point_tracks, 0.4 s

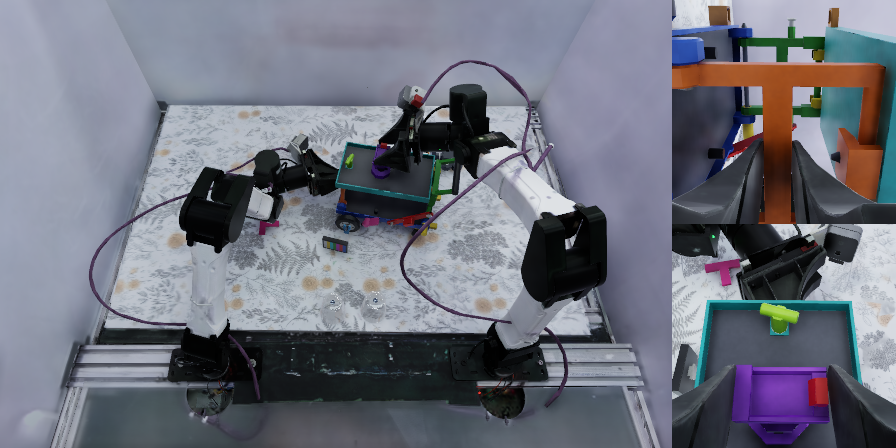R 97 -160 892, -94 -6 34, 22 -85 47, 50. L 20 -115 1016, 95 -28 15, -1 -50 -86, 14. Camera 937, -1 -50 -86
0: (439.0, 149.2, 0.851)
1: (378.7, 162.1, 0.875)
2: (384.3, 136.8, 0.908)
10: (296.7, 189.7, 0.998)
11: (344.2, 172.5, 1.001)
12: (344.1, 180.8, 1.030)

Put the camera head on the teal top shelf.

0: (438.7, 150.0, 0.853)
1: (380.2, 155.3, 0.887)
2: (382.6, 144.9, 0.901)
10: (296.7, 189.7, 0.998)
11: (344.2, 174.2, 1.007)
12: (344.2, 179.1, 1.024)
